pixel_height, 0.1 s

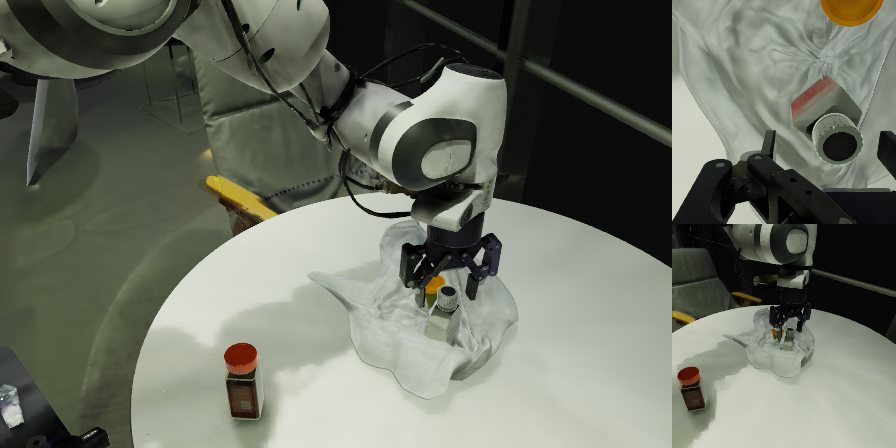R 164 542 648, 0 100 -1, 98 0 22, 73. Camera 648, 0 53 85, 100 0 0

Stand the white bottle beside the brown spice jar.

R448299102501500500458
